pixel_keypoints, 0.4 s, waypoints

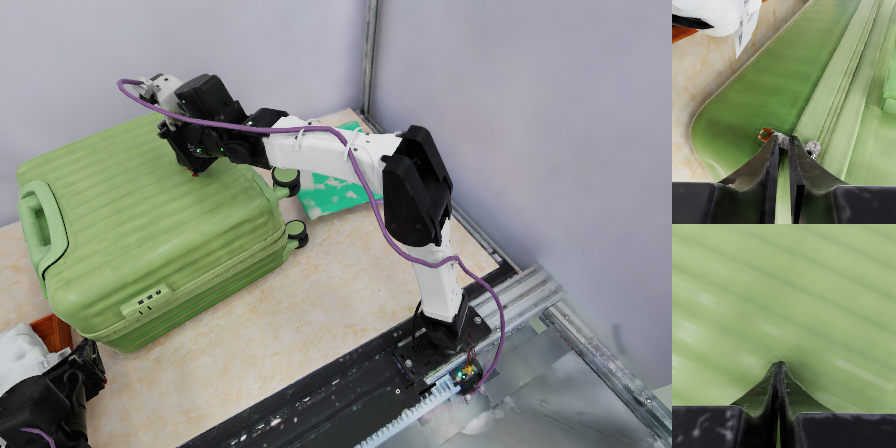R -298 -126 699, -81 -9 59, 47 -71 53, 0. L -447 220 647, -56 -33 76, -25 -81 -53, 7. Camera 753, 0 -60 -80

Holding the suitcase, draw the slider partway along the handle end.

R385408513347416517353407516 L245740490236660485247676491
